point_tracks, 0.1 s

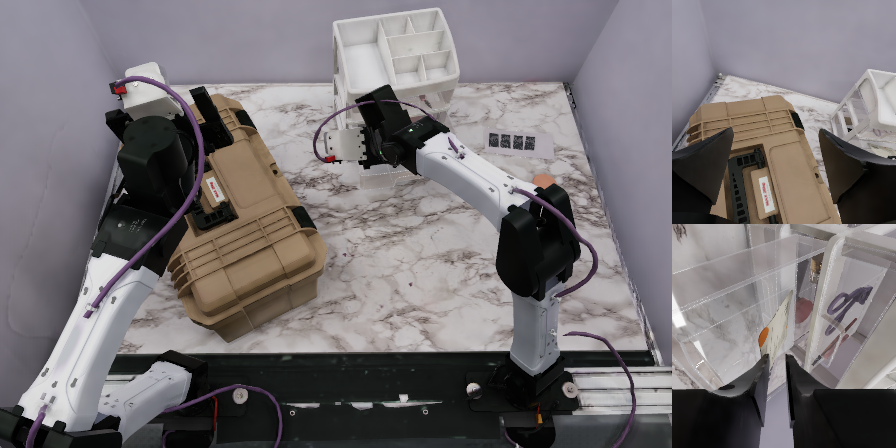R 115 -171 1005, -12 -19 97, -14 -97 -20, 15. L -231 -164 741, -17 -82 55, 96 -25 -7, 87. Camera 952, 0 -49 -87
0: (407.2, 142.3, 0.888)
1: (393.0, 149.4, 1.008)
2: (391.0, 132.1, 1.001)
10: (183.7, 176.0, 0.675)
11: (217.0, 106.1, 0.737)
12: (150.5, 125.1, 0.745)

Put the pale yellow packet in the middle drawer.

0: (406.6, 146.8, 0.898)
1: (393.4, 157.4, 1.019)
2: (390.8, 140.1, 1.014)
10: (183.6, 176.0, 0.675)
11: (216.9, 106.1, 0.737)
12: (150.4, 125.0, 0.745)
